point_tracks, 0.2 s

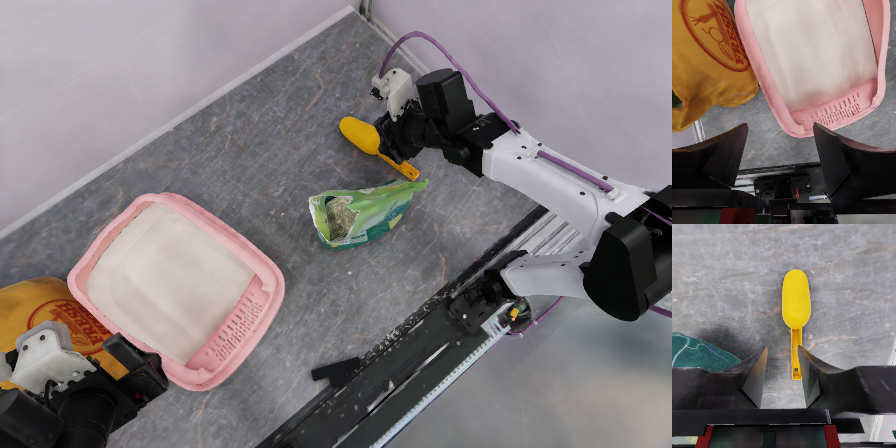R 108 -172 747, -54 -27 80, 66 -72 20, 41. L -304 217 524, -32 -31 90, 84 -53 12, 82. Camera 801, 0 -27 -96
0: (432.7, 145.8, 0.652)
1: (379.3, 150.4, 0.741)
2: (398.1, 130.1, 0.754)
10: (104.2, 445.4, 0.417)
11: (156.8, 354.3, 0.531)
12: (91.9, 395.4, 0.518)

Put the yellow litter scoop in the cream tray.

0: (433.2, 145.9, 0.678)
1: (379.7, 153.4, 0.767)
2: (401.8, 129.3, 0.782)
10: (104.1, 445.5, 0.417)
11: (156.7, 354.2, 0.531)
12: (91.9, 395.3, 0.518)
